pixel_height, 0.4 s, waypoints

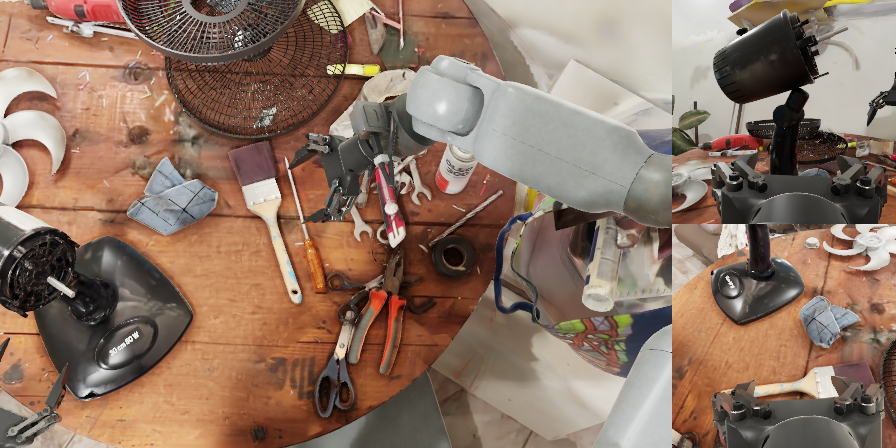R -56 1050 348, -62 77 -16, -25 0 97, 89. L -403 1010 108, 36 5 93, 93 3 -37, 89. Camera 1202, 0 96 28, 100 0 0

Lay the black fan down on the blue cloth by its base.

R329197171499501505501 L035341187512508498500
